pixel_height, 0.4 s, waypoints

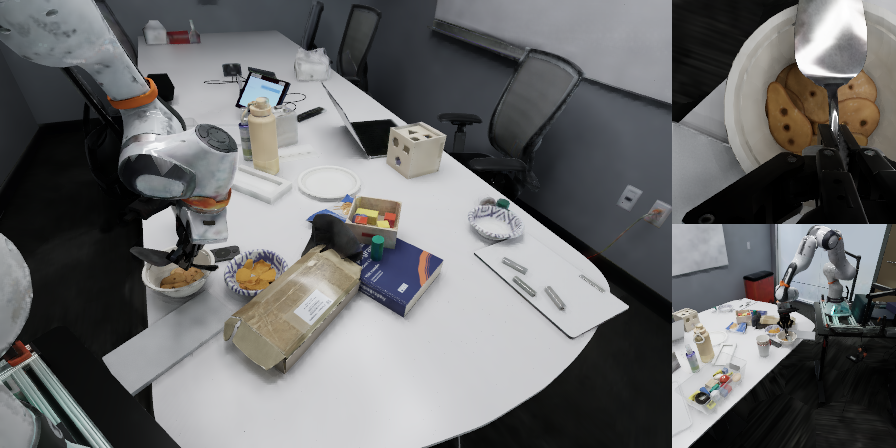R -317 561 577, -39 92 10, 31 3 95, 8. Camera 639, 2 61 79, 100 -3 0

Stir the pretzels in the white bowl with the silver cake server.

R189270060503496504492
